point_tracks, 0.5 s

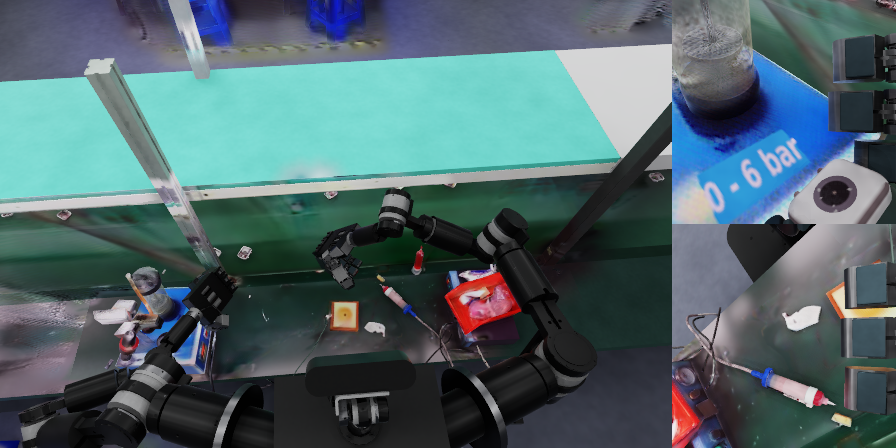R 41 174 1217, 59 77 25, 7 26 -96, 41, tips -112 -65 131, -109 -112 133, -84 -130 132, -60 -148 125. L -421 268 1299, -69 41 59, -13 -88 46, 38, tips -111 62 134, -117 122 131, -80 126 130, -57 144 123. Camera 1380, -1 -55 -84
0: (325.9, 252.0, 1.187)
1: (348.7, 278.2, 1.246)
2: (350.8, 286.2, 1.188)
3: (-0.112, -0.065, 0.131)
4: (-0.109, -0.112, 0.133)
5: (-0.084, -0.130, 0.132)
6: (-0.060, -0.148, 0.125)
10: (224.5, 296.1, 1.229)
11: (204.7, 299.0, 1.313)
12: (204.3, 316.6, 1.286)
13: (-0.111, 0.062, 0.134)
14: (-0.117, 0.122, 0.131)
15: (-0.080, 0.126, 0.130)
16: (-0.057, 0.144, 0.123)

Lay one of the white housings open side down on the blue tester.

0: (322.7, 252.7, 1.189)
1: (349.2, 274.5, 1.251)
2: (351.2, 283.6, 1.195)
4: (-0.108, -0.111, 0.133)
5: (-0.085, -0.131, 0.132)
6: (-0.060, -0.147, 0.125)
10: (218.9, 308.4, 1.249)
11: (193.4, 295.7, 1.313)
12: (187.0, 312.7, 1.291)
14: (-0.116, 0.122, 0.132)
15: (-0.079, 0.125, 0.130)
16: (-0.057, 0.145, 0.123)
